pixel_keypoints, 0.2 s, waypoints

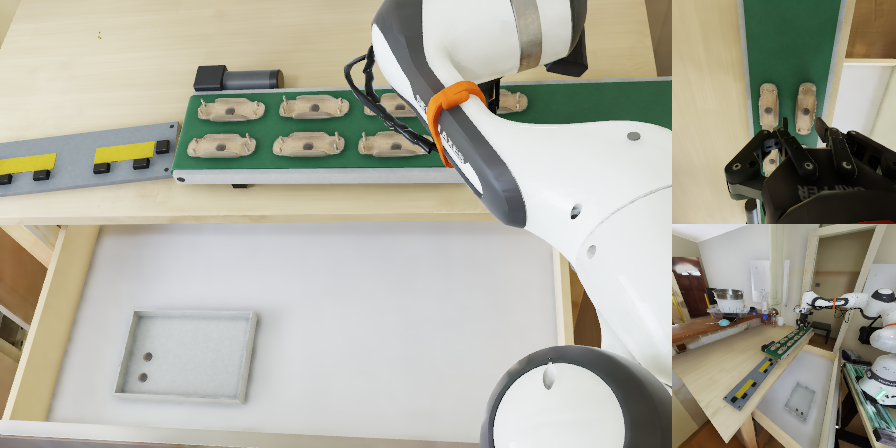R 184 -131 935, 17 47 87, -9 88 -46, 48. Camera 848, -17 -49 -85

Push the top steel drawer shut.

R586258465593338460593366480
